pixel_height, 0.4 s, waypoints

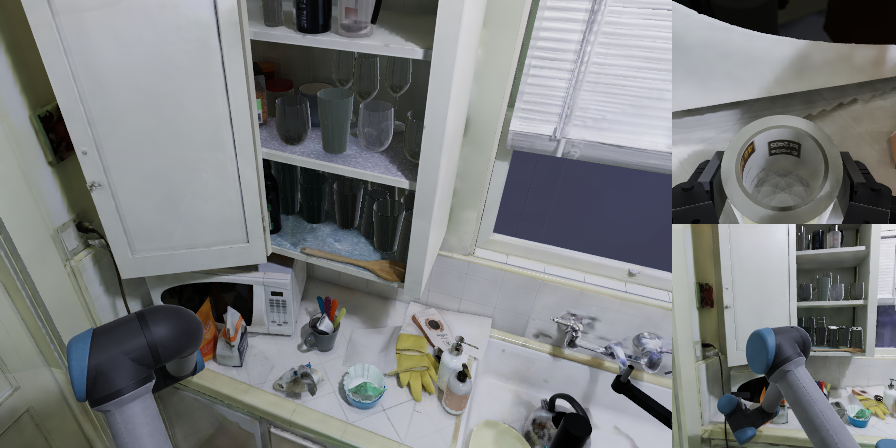R -503 1137 974, 24 64 73, 95 0 -31, 53. Camera 1192, 0 58 81, 100 -1 0

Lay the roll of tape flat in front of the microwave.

R176339040500500500515
